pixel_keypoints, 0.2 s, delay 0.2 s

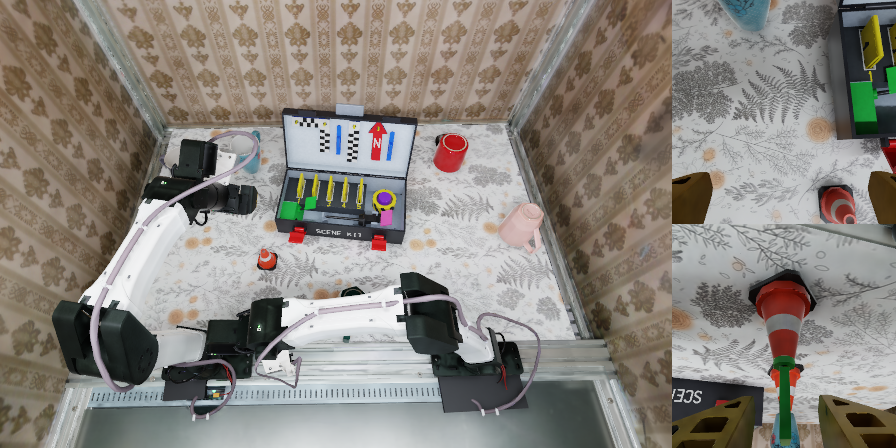R -137 197 803, -12 2 99, -97 22 -12, 31. L -239 -63 851, 10 -7 99, 99 13 -9, 77. Camera 901, -1 -51 -86

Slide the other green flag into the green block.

R434658500442635498433638502 L373458500417463500375455500
